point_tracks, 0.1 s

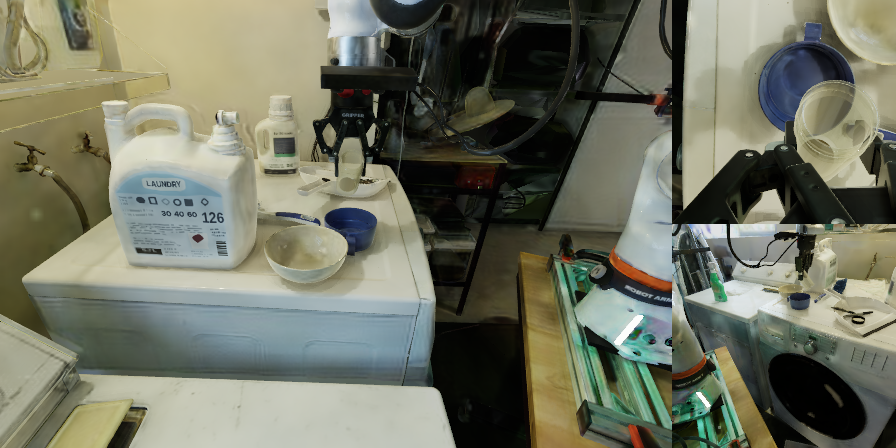R 26 -101 615, -1 92 39, -100 2 -7, 47. Camera 479, 3 -88 -48
0: (352.0, 103.3, 0.568)
1: (367.4, 170.6, 0.617)
2: (332.4, 170.7, 0.612)

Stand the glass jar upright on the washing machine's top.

0: (357.6, 106.4, 0.663)
1: (362.0, 165.0, 0.662)
2: (348.8, 164.5, 0.662)
